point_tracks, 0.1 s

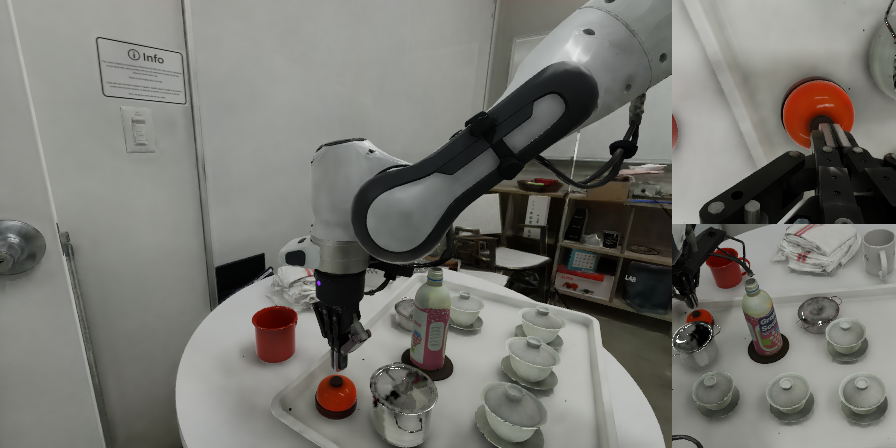R 4 221 524, -1 97 25, 58 21 -79, 0. Camera 435, 2 -97 -26
0: (339.8, 293.0, 0.494)
1: (335.1, 357.7, 0.532)
2: (342.4, 364.4, 0.517)

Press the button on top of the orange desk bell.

0: (339.4, 300.0, 0.501)
1: (334.8, 363.3, 0.539)
2: (342.0, 370.2, 0.524)
